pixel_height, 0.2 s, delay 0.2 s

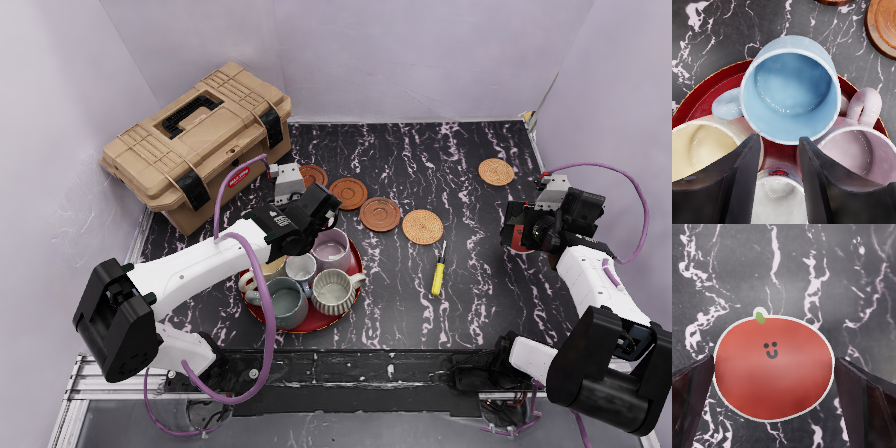R 417 756 420, 7 69 72, 99 0 -10, 88. L -112 702 416, -20 65 73, 97 0 26, 28. Camera 852, -2 86 51, 100 3 0

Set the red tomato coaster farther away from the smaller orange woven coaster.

R530259111495490501482 L294225150500500500499
